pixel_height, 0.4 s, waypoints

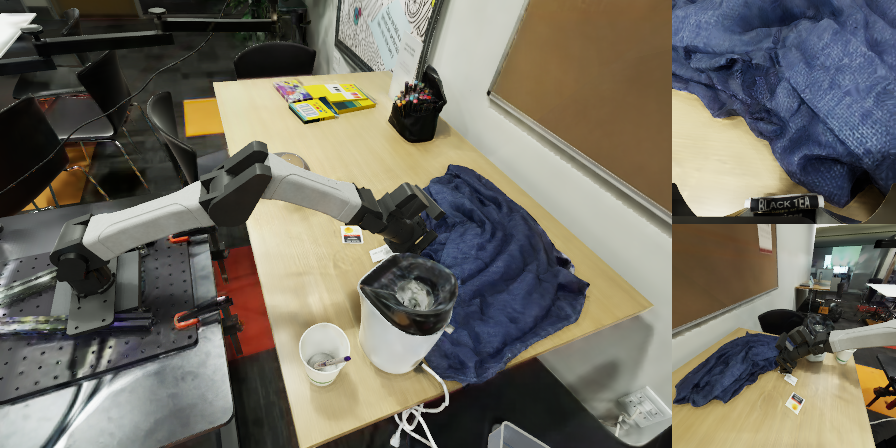R 227 627 526, 67 66 34, 45 1 -89, 55. Camera 662, 5 72 70, 100 -7 0

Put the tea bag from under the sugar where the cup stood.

R410247052501500497498
